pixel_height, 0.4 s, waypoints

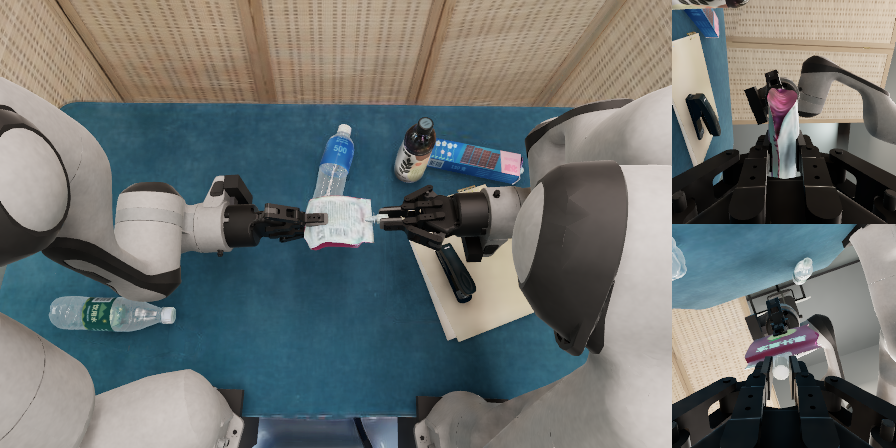R 106 676 272, -99 11 -2, -2 -32 -95, 15. L -19 685 267, 99 -10 2, -10 -99 0, 18. Camera 881, 2 93 36, 100 -2 0

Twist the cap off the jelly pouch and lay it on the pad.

R391218205571493501485 L318222196500500500483
